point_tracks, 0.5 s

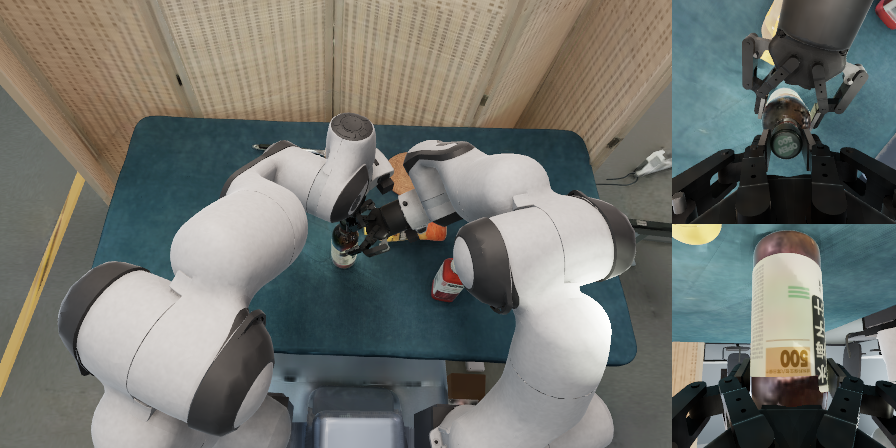R 27 35 1117, -88 39 26, 25 86 -44, 61. L 24 -9 1033, -1 46 89, 51 77 -39, 28. Camera 1135, 1 -45 -89
0: (391.8, 218.9, 1.086)
1: (342.9, 224.0, 1.136)
2: (351.6, 253.1, 1.099)
10: (348.2, 192.3, 0.926)
11: (352.0, 228.0, 1.023)
12: (341.2, 211.9, 1.042)

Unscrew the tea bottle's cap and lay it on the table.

0: (391.2, 219.8, 1.093)
1: (344.7, 232.3, 1.134)
2: (349.5, 247.1, 1.116)
10: (348.4, 185.9, 0.895)
11: (349.2, 217.6, 0.999)
12: (344.3, 210.7, 1.007)
